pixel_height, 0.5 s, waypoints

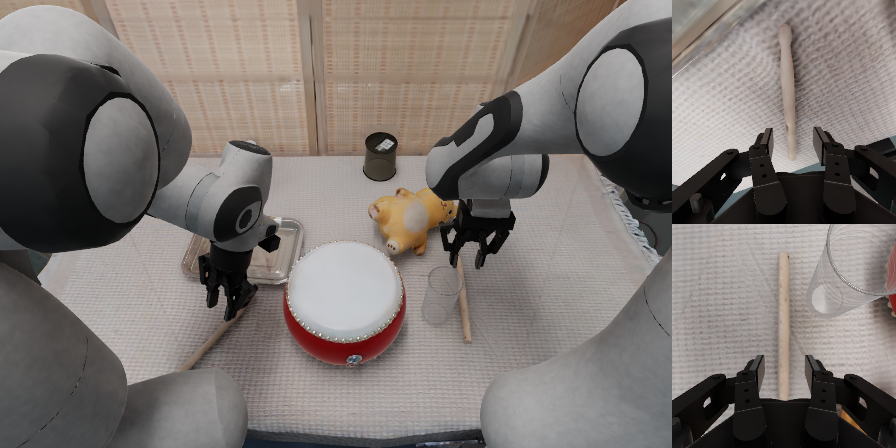R 260 721 518, -2 96 -27, -100 1 9, 40. L -235 719 414, -28 89 -36, 80 1 -60, 40. Camera 804, -1 76 65, 100 2 0

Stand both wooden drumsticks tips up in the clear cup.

R461276026500500500501 L229319028499499500500
